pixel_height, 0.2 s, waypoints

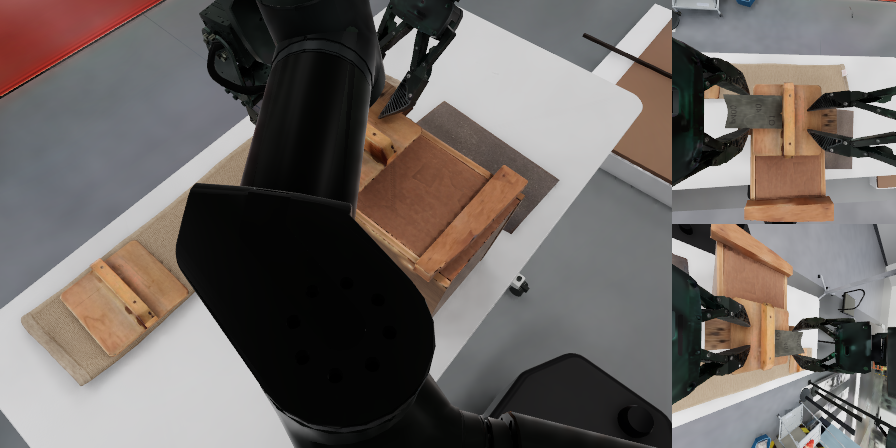R 48 535 518, -48 74 -47, -74 -6 67, 38. L -53 537 432, 6 99 16, 74 6 -67, 63. Camera 780, 0 85 52, 100 0 0

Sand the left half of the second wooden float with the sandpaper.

R373107244500500499499 L298154246501500499490
